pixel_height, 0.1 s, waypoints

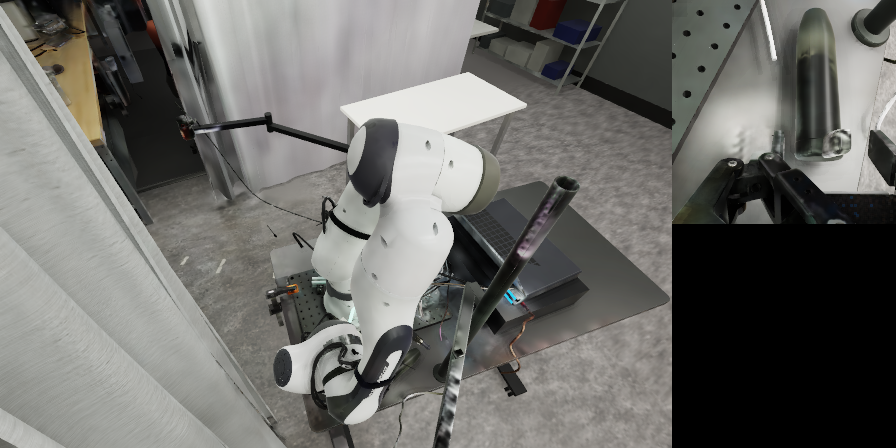R 110 916 284, 63 76 19, 58 -29 -76, 64. Camera 957, 0 74 67, 100 0 0

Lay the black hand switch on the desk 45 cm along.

R383373027490505500500
